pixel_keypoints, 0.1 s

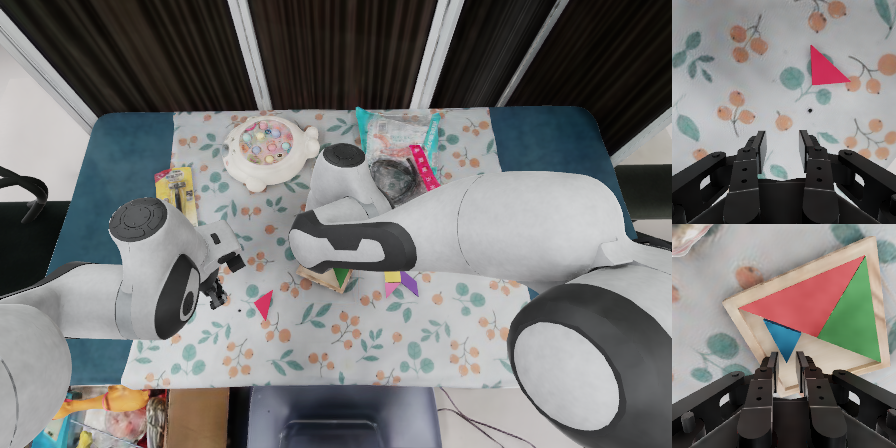R -47 74 859, -18 57 80, 70 65 -30, 17. L -245 129 757, 0 42 91, 53 77 -35, 30. Camera 840, 0 -41 -91

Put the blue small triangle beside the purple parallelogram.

R488503502475540501484553503 L361567500387611499375577501
